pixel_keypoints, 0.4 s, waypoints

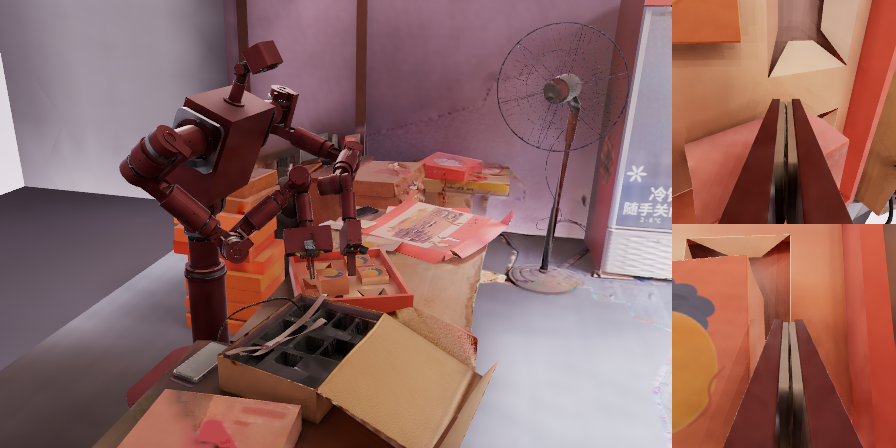R -70 149 1811, 13 97 -23, -99 10 -14, 0. L 48 142 1835, 4 96 -27, 15 -28 -95, 0. Camera 846, 0 -94 -34

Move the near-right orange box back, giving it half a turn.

R472518500481575500474577500 L513514501515570501514572501
